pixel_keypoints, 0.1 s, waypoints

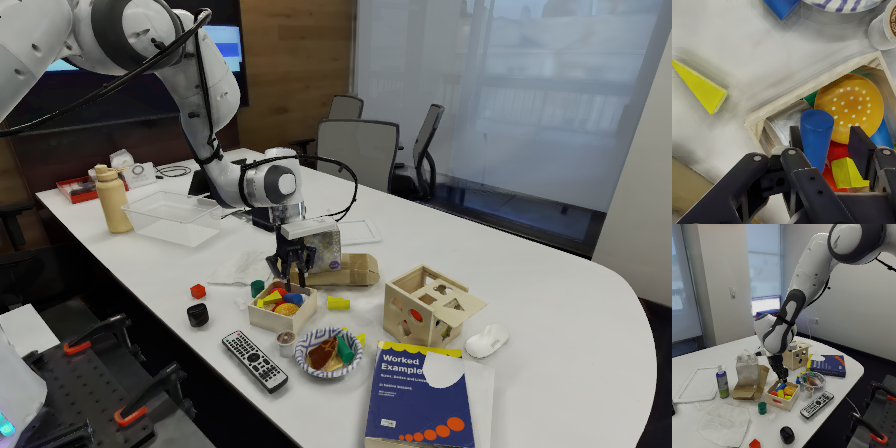R -105 158 970, 9 98 19, -79 19 -58, 39. Camera 659, -1 -90 -43

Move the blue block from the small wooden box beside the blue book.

R455530507469592505452600510
